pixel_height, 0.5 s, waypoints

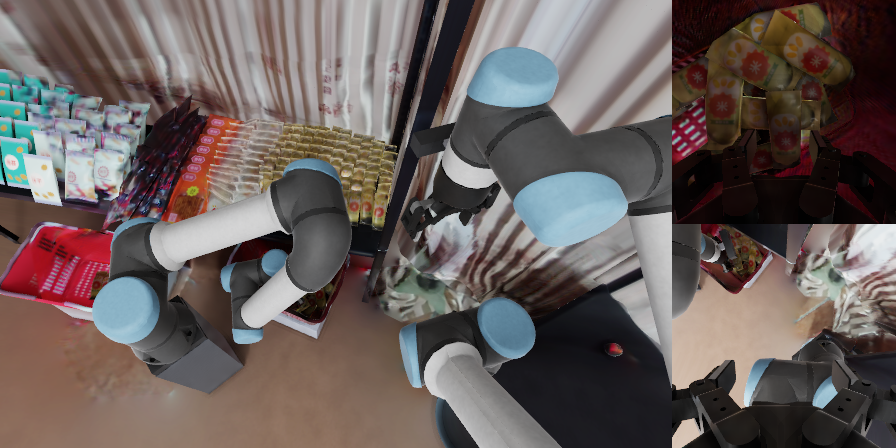R 185 521 294, 1 100 -3, 94 0 33, 85. L -114 1190 402, 9 100 2, 60 -4 -80, 49. Camera 1397, 2 87 50, 100 -2 0

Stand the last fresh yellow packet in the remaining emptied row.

R440227876500500500500 L294295205498496498499
